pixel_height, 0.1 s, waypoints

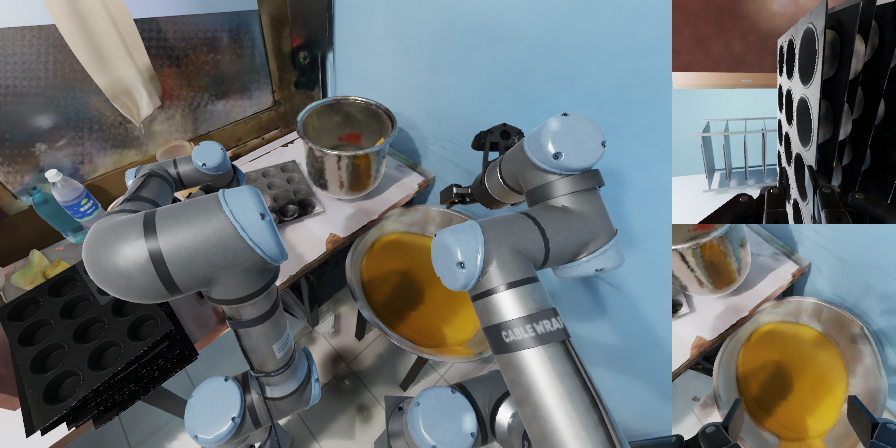R 285 497 465, 3 87 49, 100 -1 -5, 88. L -456 635 405, -57 19 -80, 11 98 16, 20. Camera 911, 0 77 64, 100 0 0

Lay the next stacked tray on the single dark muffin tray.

L146272256490502507499
